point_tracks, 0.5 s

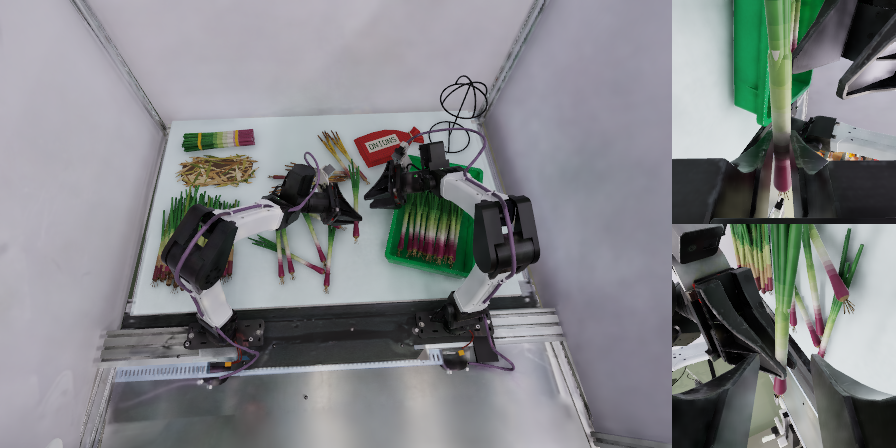R 97 -69 951, -90 8 43, 43 40 81, 42. L 54 -19 943, 89 4 44, 42 -43 -80, 13. Camera 963, -1 -45 -89
0: (414.8, 193.8, 0.899)
1: (367.4, 193.6, 0.926)
2: (375.2, 204.1, 0.976)
10: (315.2, 214.8, 0.889)
11: (358.6, 214.5, 0.929)
12: (353.0, 219.8, 0.956)

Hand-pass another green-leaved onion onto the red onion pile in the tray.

0: (414.9, 193.9, 0.899)
1: (367.4, 193.8, 0.926)
2: (375.2, 204.4, 0.976)
10: (315.0, 215.6, 0.890)
11: (358.0, 215.4, 0.932)
12: (352.7, 220.5, 0.956)
